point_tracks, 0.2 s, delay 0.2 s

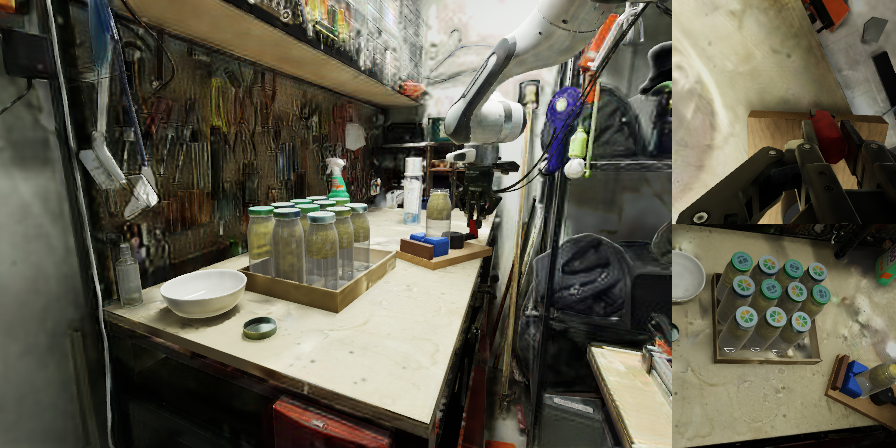R 393 -1 946, 0 97 23, 56 19 -81, 24. Camera 262, -1 -98 -19
0: (478.4, 181.4, 0.919)
1: (467.7, 222.4, 0.963)
2: (481.4, 225.3, 0.928)

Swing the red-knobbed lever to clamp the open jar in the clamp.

0: (470.3, 182.1, 0.937)
1: (463.3, 223.5, 0.968)
2: (472.2, 224.5, 0.952)
